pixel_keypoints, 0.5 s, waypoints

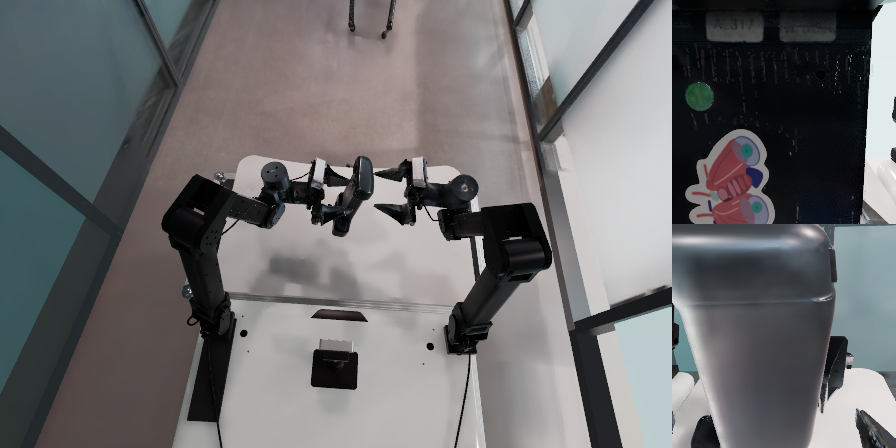R 104 -82 845, -100 -9 -3, 6 -87 48, 88. L 33 -68 869, 100 7 -7, -9 85 -51, 79. Camera 920, 1 -47 -88

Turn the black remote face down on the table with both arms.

R592457498543478498543422499 L465452497513469509514439484
